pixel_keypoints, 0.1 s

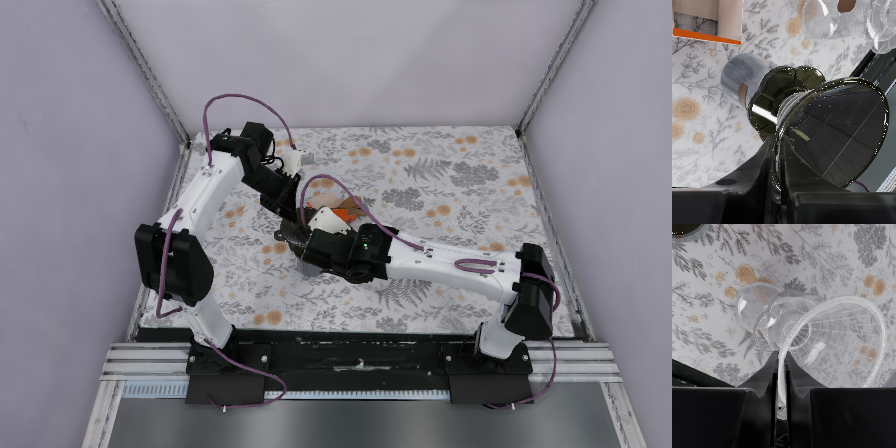R 58 69 817, -1 -15 99, 67 -73 -11, 5. L -100 -18 877, 63 40 67, 58 33 -75, 4. Camera 947, -4 -50 -86

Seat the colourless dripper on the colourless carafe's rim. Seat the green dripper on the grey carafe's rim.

R532568503523550502529541503 L421457508460491514456487508
